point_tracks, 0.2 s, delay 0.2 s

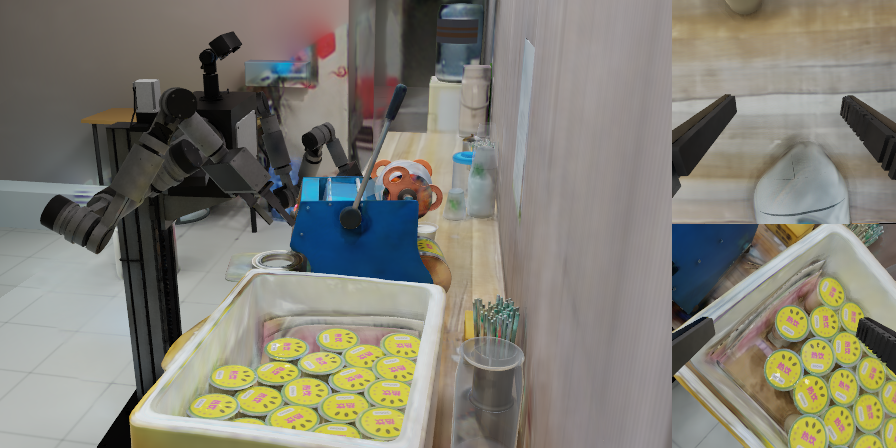R -118 -9 1382, 60 70 39, 52 3 -86, 92. L 98 -18 2170, 41 88 26, -22 37 -90, 67. Camera 870, 0 -94 -34
0: (239.4, 176.7, 1.336)
1: (266.4, 218.8, 1.430)
2: (290.8, 220.1, 1.334)
10: (351.7, 185.0, 2.139)
11: (364.2, 223.5, 2.131)
12: (369.2, 213.5, 2.210)

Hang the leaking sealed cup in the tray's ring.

0: (260.5, 199.2, 1.333)
1: (259.4, 248.4, 1.419)
2: (303.2, 249.7, 1.359)
10: (339.2, 198.1, 2.070)
11: (350.5, 236.4, 2.041)
12: (357.6, 232.7, 2.102)
